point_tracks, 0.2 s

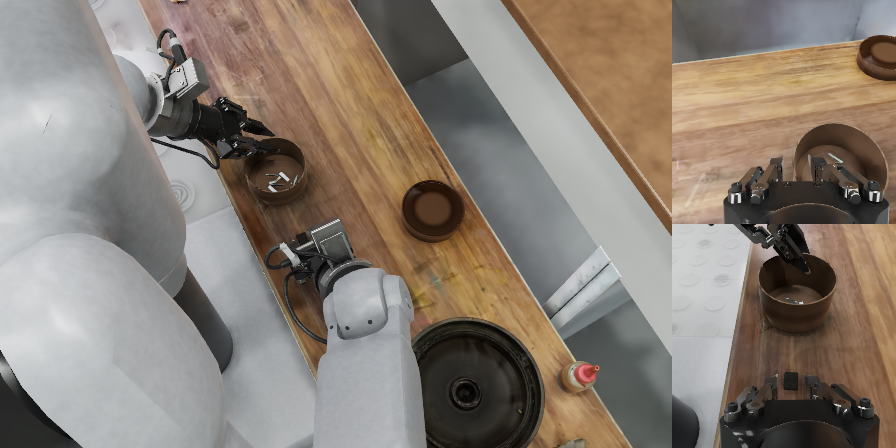R -52 23 1051, -31 -25 92, 88 -44 17, 28. L -102 -130 1067, 61 10 78, 30 89 -35, 27. Camera 995, 0 -38 -93
0: (325.3, 262.2, 0.941)
1: (289.0, 245.6, 1.047)
2: (316.5, 231.9, 1.055)
10: (214.3, 125.4, 0.973)
11: (275.4, 154.7, 1.059)
12: (267.5, 129.5, 1.076)

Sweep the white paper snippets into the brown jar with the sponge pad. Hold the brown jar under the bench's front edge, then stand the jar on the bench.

0: (325.4, 262.2, 0.941)
1: (288.7, 245.8, 1.047)
2: (316.7, 231.7, 1.055)
10: (214.3, 125.3, 0.974)
11: (275.5, 155.3, 1.059)
12: (267.3, 129.0, 1.076)
